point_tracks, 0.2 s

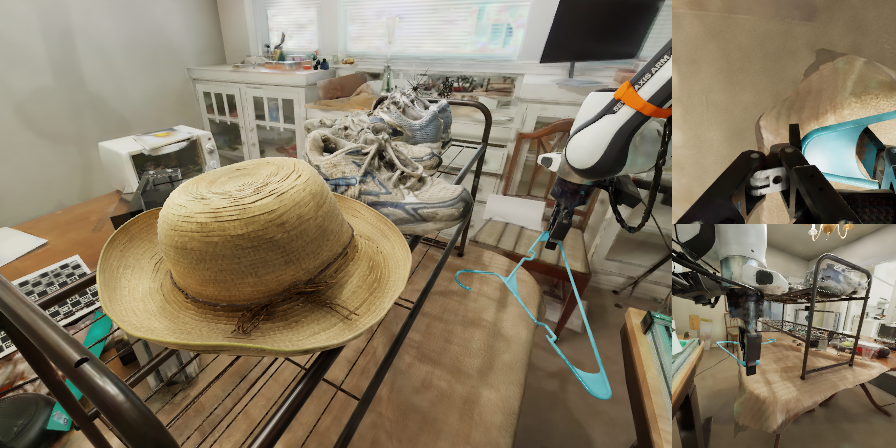R 521 39 788, 1 84 55, -51 48 -72, 42. Camera 550, -2 -86 -52
0: (570.0, 196.5, 0.722)
1: (551.4, 233.8, 0.810)
2: (550.6, 247.0, 0.766)

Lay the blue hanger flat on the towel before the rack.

0: (549.0, 204.5, 0.747)
1: (535.4, 245.8, 0.815)
2: (533.8, 249.9, 0.800)
